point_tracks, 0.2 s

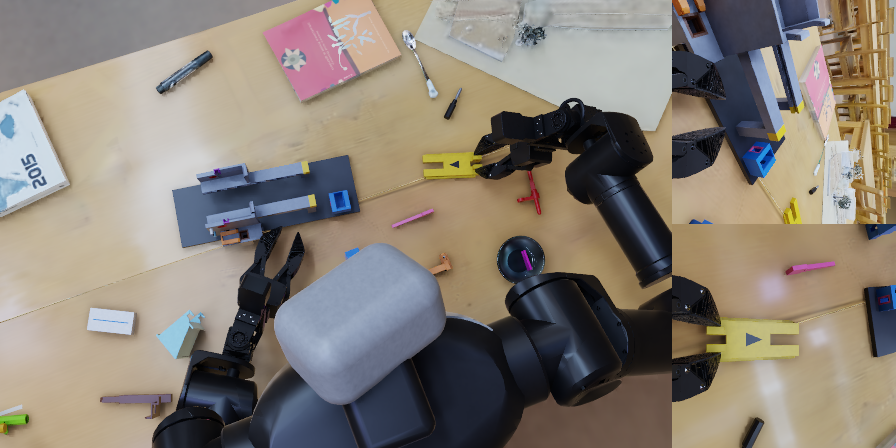R 279 -121 1415, -49 17 86, -5 -98 17, 26. L -91 20 1375, 31 -78 55, 94 33 -5, 28. Camera 1403, 0 -16 -99
0: (523.1, 145.8, 1.312)
1: (480.5, 173.4, 1.411)
2: (478.6, 150.5, 1.418)
10: (265.3, 287.2, 1.309)
11: (299.9, 239.0, 1.374)
12: (276.2, 230.6, 1.376)

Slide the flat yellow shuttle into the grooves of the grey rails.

0: (487.2, 135.6, 1.270)
1: (446.7, 160.0, 1.372)
2: (444.8, 149.7, 1.374)
10: (265.3, 287.2, 1.309)
11: (300.6, 239.3, 1.374)
12: (275.7, 230.4, 1.376)
